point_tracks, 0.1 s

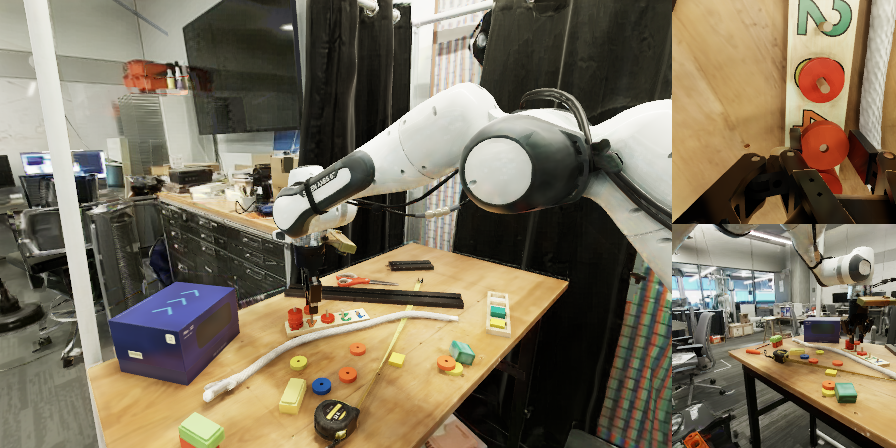R -59 205 836, 4 97 25, 27 23 -94, 35. Camera 470, -3 -97 -25
0: (309.5, 261.0, 0.806)
1: (310.2, 300.9, 0.862)
2: (314.6, 311.2, 0.810)

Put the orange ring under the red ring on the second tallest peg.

0: (310.2, 264.6, 0.808)
1: (311.3, 305.5, 0.858)
2: (314.5, 313.3, 0.819)
